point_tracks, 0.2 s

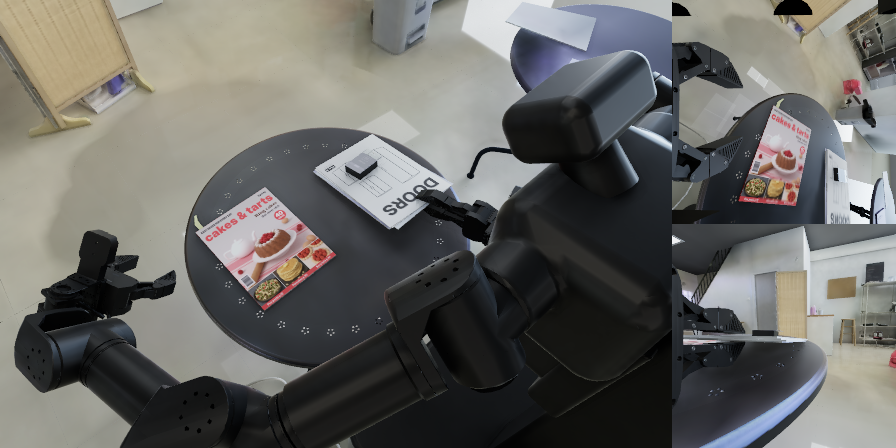R 212 -62 1168, -79 -39 47, 12 65 75, 12. L -366 91 962, 16 -16 97, 93 36 -9, 76. Camera 981, 0 -57 -82
0: (468.4, 217.3, 1.113)
1: (423.0, 193.8, 1.156)
2: (422.8, 203.0, 1.181)
10: (117.6, 286.4, 0.846)
11: (175.3, 278.1, 0.958)
12: (132.6, 260.3, 0.967)

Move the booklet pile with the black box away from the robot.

0: (468.4, 217.2, 1.112)
1: (422.9, 194.1, 1.156)
2: (422.7, 203.3, 1.180)
10: (117.6, 286.5, 0.846)
11: (175.2, 278.0, 0.958)
12: (132.7, 260.4, 0.967)
